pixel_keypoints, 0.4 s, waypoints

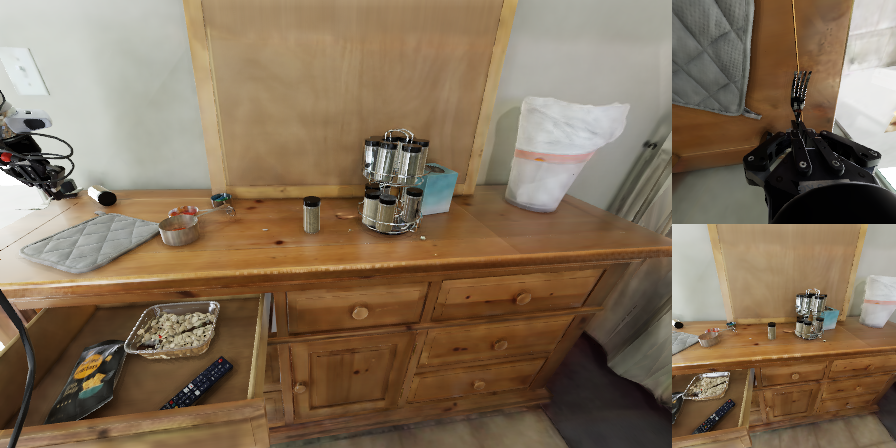R -741 -78 715, -4 73 69, -100 -4 -1, 8. Camera 369, 5 -88 -48

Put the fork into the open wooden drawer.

R179414327223487338216484345
